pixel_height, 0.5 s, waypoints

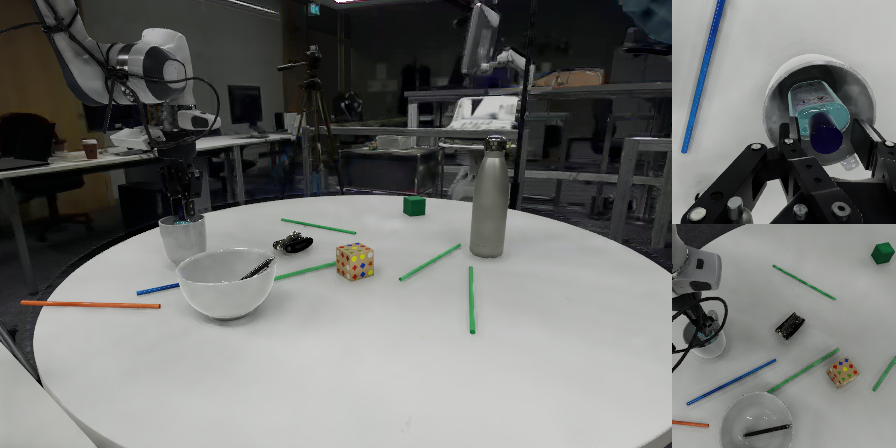R -321 215 844, -1 100 0, -75 -1 66, 45. Camera 326, -1 28 96, 100 2 0

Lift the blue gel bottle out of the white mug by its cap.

R184211114500500500501
